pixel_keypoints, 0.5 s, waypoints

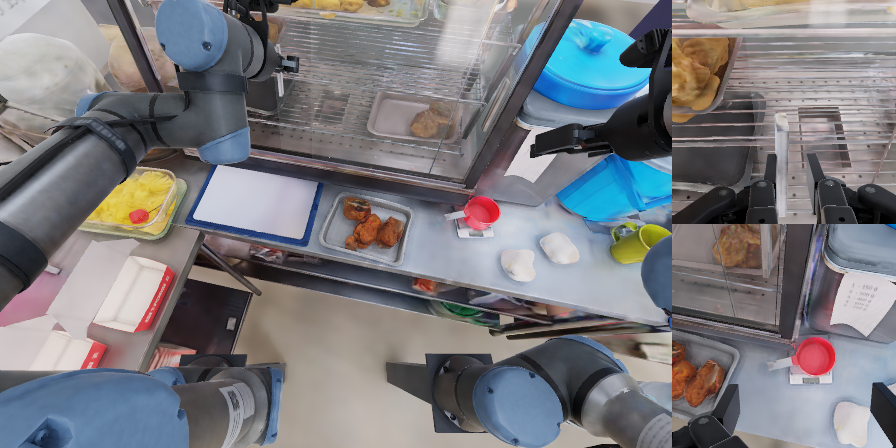R 365 -118 448, 1 -4 100, 100 0 -1, 87. L -123 -344 599, 16 -40 90, 98 19 -9, 22. Camera 767, 0 -43 -90

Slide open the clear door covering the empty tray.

L428242465460257471442254471
